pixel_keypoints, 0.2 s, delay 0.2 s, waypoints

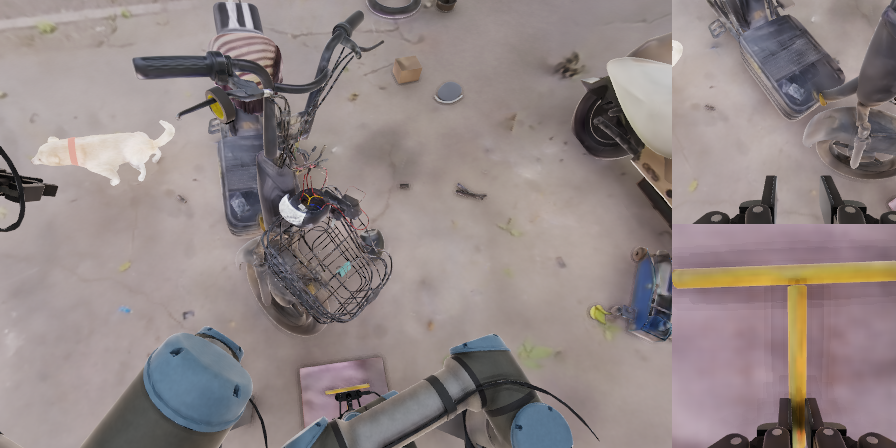R 52 692 1214, 0 40 91, 99 -13 6, 12. L -533 -67 614, 18 1 98, 92 35 -17, 32. Camera 1467, 0 -43 -90

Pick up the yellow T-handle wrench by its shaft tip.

R516795504512789504517788504 L133430500218451501198439499
